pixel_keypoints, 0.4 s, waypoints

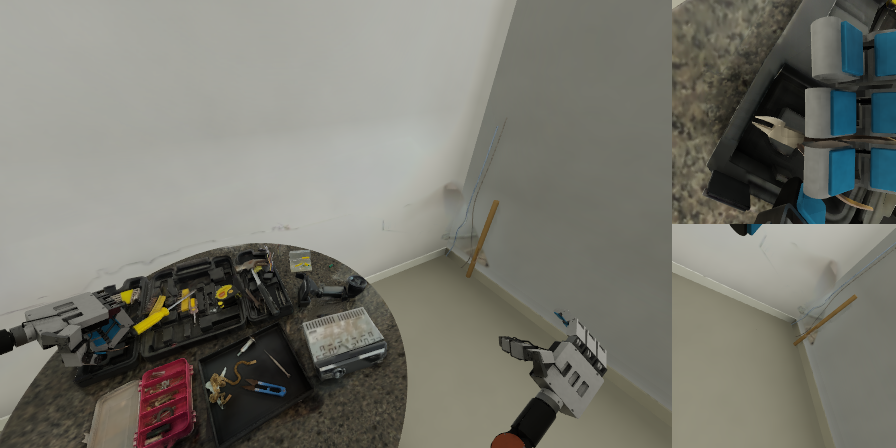R 507 313 732, -11 21 97, -99 3 -12, 142, tips -102 -34 150, -164 -200 127, -135 -219 125, -105 -237 123. L -576 323 686, -15 90 41, 2 -41 91, 0, tips -99 79 126, -75 76 98, -50 91 96, -25 105 86. Base. Camera 709, 0 -83 -55

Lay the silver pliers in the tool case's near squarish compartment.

R729690500t500500500i500500500m500500500 L267644513280692512274702512i500500499r500500499 B500500500
